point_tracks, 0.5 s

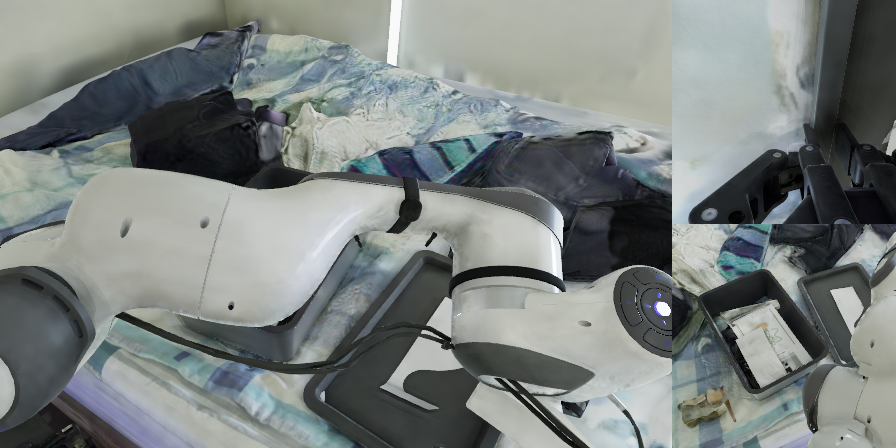R 249 223 642, 2 48 88, -80 -52 31, 19. Camera 657, 0 -76 -65
0: (548.1, 367.0, 0.537)
1: (528.2, 393.8, 0.636)
2: (502.7, 376.3, 0.648)

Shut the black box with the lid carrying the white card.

0: (545.7, 385.0, 0.513)
1: (517.9, 404.8, 0.616)
2: (504.3, 395.2, 0.622)
